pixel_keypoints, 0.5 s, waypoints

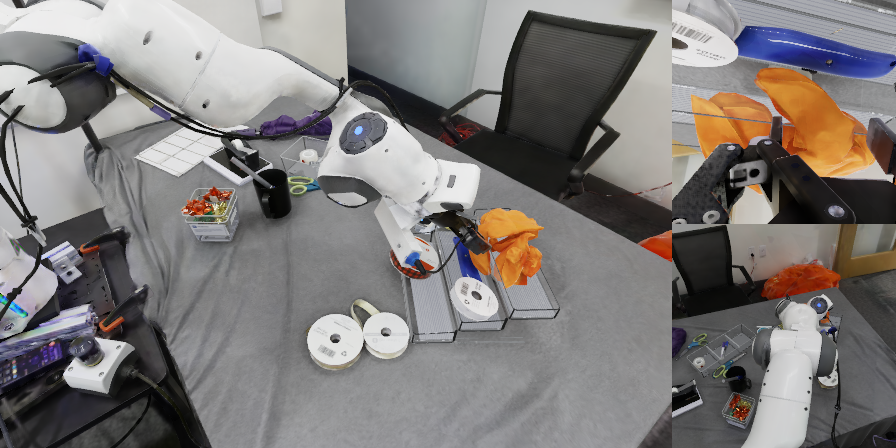R 263 22 714, 67 42 61, -23 -66 71, 64. Camera 627, -6 -74 -67

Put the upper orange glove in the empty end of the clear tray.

R609473505654541498630493505
